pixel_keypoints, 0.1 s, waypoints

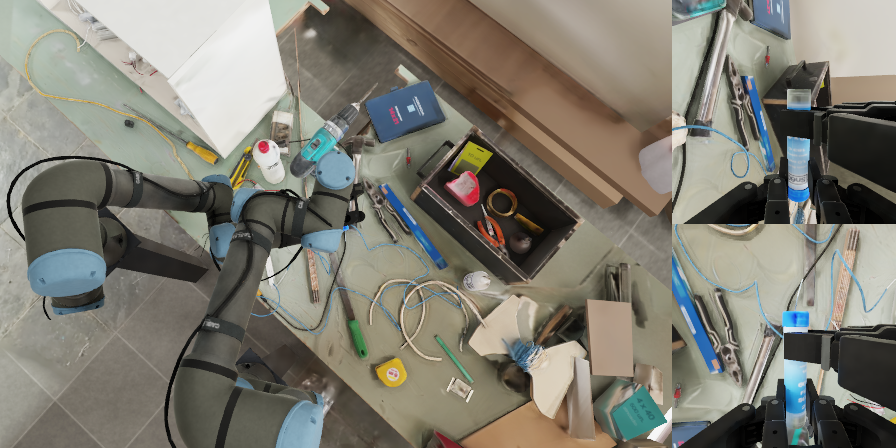R 2 -55 1203, 0 19 98, -96 27 -5, 20. L 8 -8 1193, 87 -17 46, 40 -27 -88, 20. Camera 1374, 0 -18 -98

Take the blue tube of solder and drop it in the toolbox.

R501451500504467500497470500 L460508498507490490497500507
